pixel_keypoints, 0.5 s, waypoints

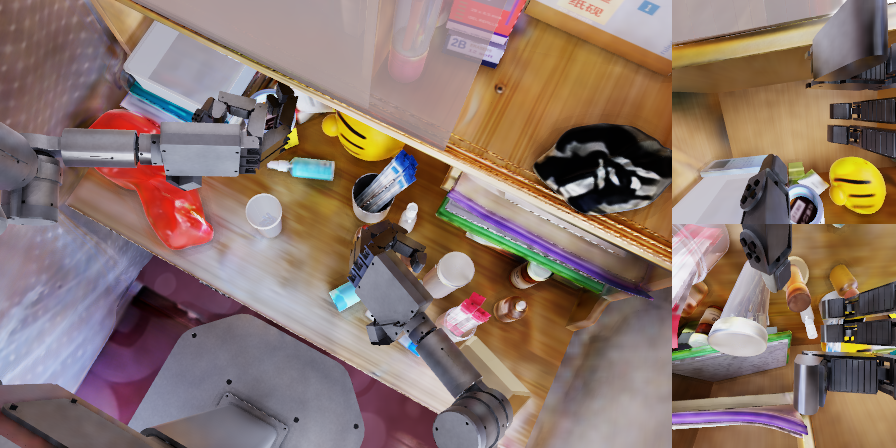R 118 68 979, 52 -24 82, 38 93 3, 51, tips -59 -61 140, -71 -120 138, -47 -137 136, -6 -90 64. L -144 -183 862, 0 -82 57, 96 -15 -21, 70, tips -58 73 136, -71 149 129, -49 177 130, -11 105 33. Camera 1093, 0 -26 -97

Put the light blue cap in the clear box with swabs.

R464644568498579557515637555t500500500i500500500r500500499 L397409500434309499376327501t500500500i500500500m500500500r500500500
